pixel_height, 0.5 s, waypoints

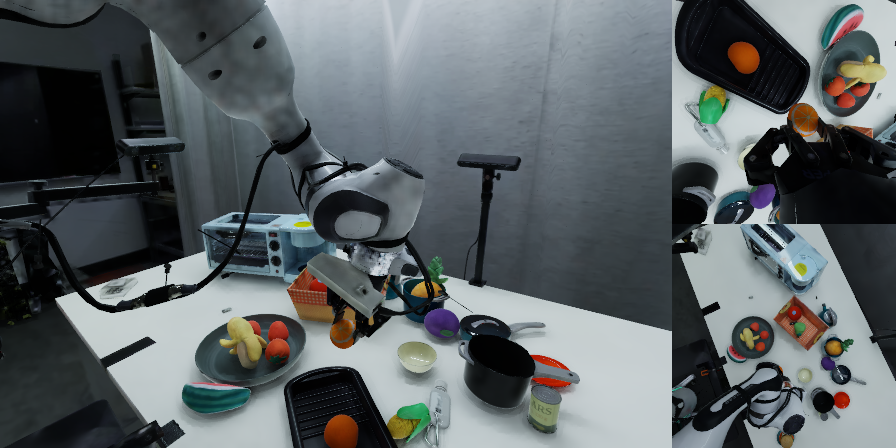R 2 377 572, -28 94 21, -71 -35 62, 46. Camera 499, -1 27 96, 100 5 0

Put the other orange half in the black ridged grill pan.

R338370085500498498459
